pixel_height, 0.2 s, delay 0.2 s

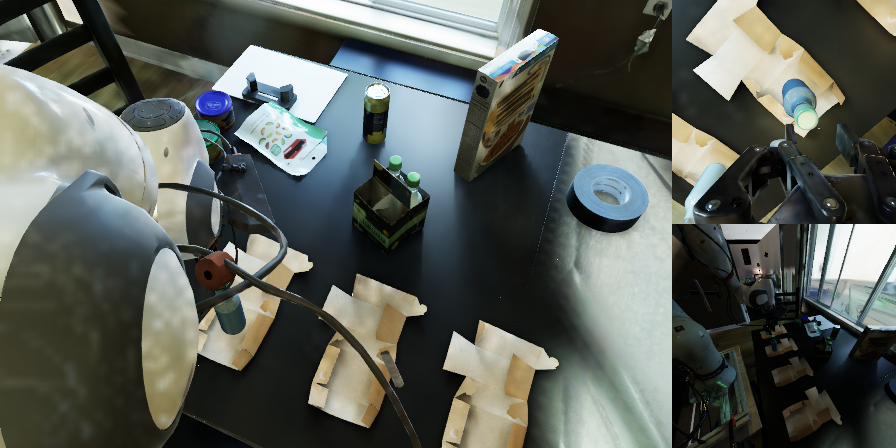R -194 749 437, 1 100 0, 35 0 -94, 43. Camera 955, 0 81 58, 100 0 0

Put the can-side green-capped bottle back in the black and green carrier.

R222283156501500501501
